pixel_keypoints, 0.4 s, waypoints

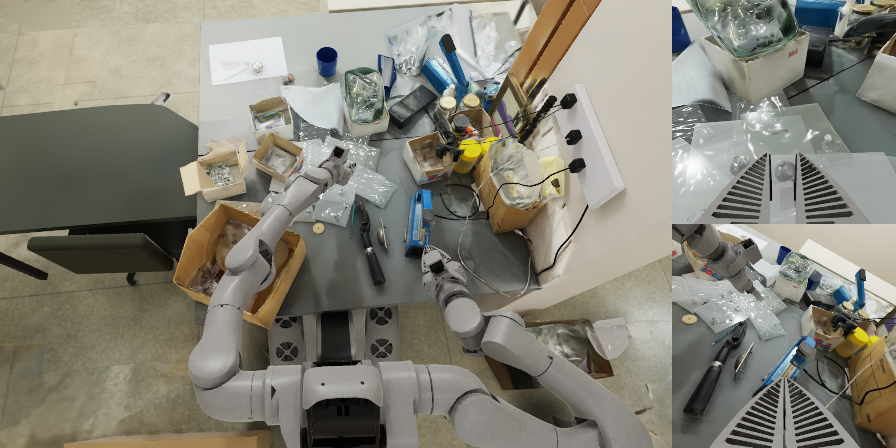R 255 72 1168, -6 -44 90, 86 -47 -17, 0. L 49 -217 1519, 35 -31 89, 87 46 -18, 27. Camera 1357, 1 -38 -92

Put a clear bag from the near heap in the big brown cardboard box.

R605574500589541500596536500 L502416489516408491511404488
